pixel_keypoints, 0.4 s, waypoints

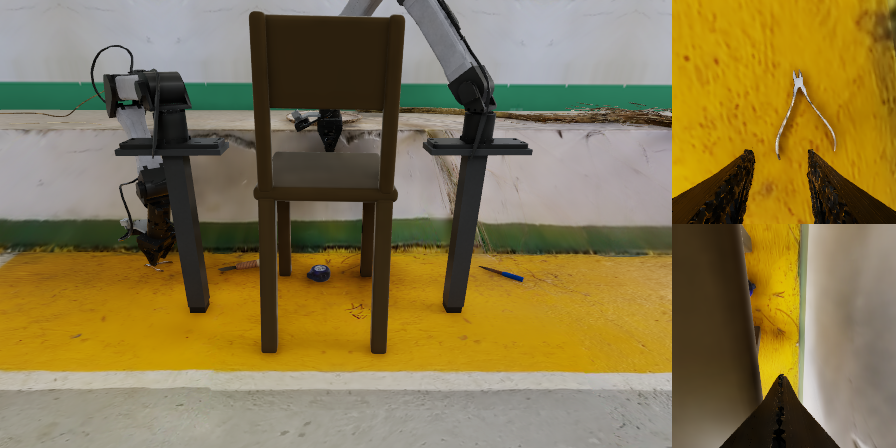R -16 -208 1088, 0 91 41, -1 -41 91, 0. L -516 100 1133, -25 83 49, 27 -43 86, 40. Camera 585, 1 -92 -39

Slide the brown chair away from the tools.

R494333498494401499494398499 L325510508332554506318569505
